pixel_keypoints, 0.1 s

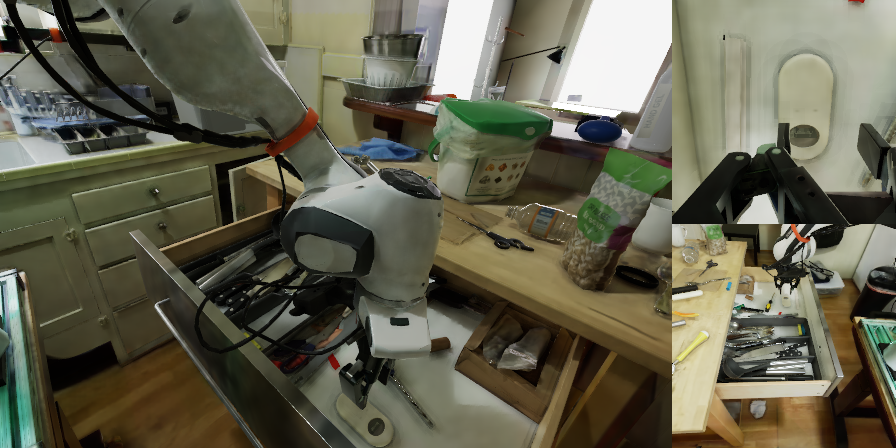R 54 255 510, -7 88 47, 69 -30 66, 53. Camera 335, 6 -88 -47

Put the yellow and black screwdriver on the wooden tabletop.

R548633584522733579554697569
